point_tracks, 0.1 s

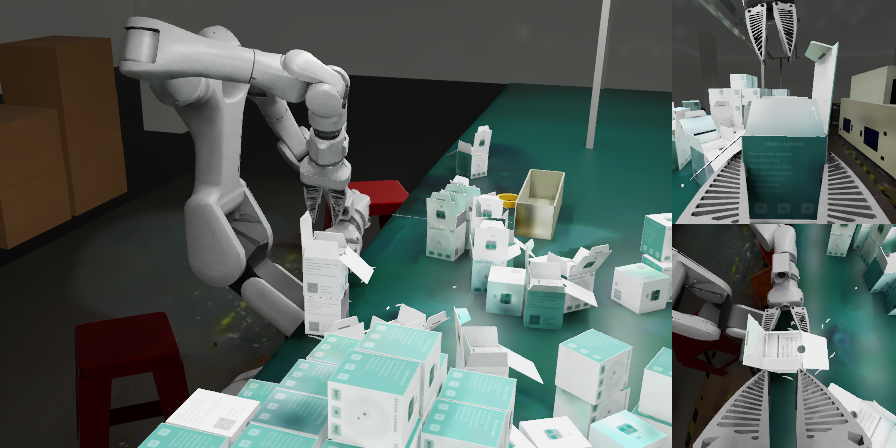R -24 -15 1662, -3 70 71, 97 19 -15, 35. L -19 95 1793, -24 40 -89, -97 -8 22, 100. Camera 861, 0 -94 -34
0: (326.2, 176.1, 1.576)
1: (313.0, 214.6, 1.666)
2: (337.5, 219.3, 1.658)
10: (339.7, 243.0, 1.900)
11: (303.3, 262.0, 1.807)
12: (352.8, 266.7, 1.780)

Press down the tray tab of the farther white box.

0: (327.1, 175.8, 1.573)
1: (313.4, 214.6, 1.661)
2: (334.9, 218.6, 1.657)
10: (339.7, 243.0, 1.900)
11: (304.0, 262.0, 1.806)
12: (352.1, 266.6, 1.780)
